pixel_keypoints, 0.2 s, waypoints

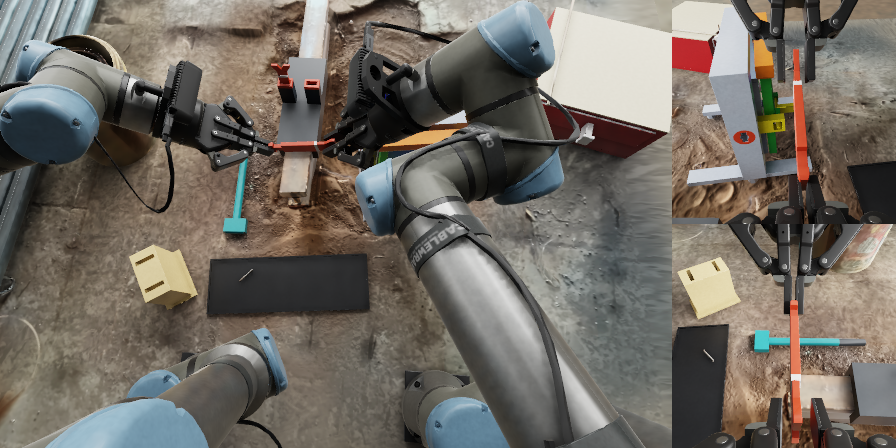R -7 -131 580, -65 16 74, 6 -96 26, 22. L -121 -132 604, 84 21 51, -7 96 -27, 6. Camera 831, -4 -27 -96

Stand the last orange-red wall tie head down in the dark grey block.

R547343508493400508495370506 L359349498430395501431379498
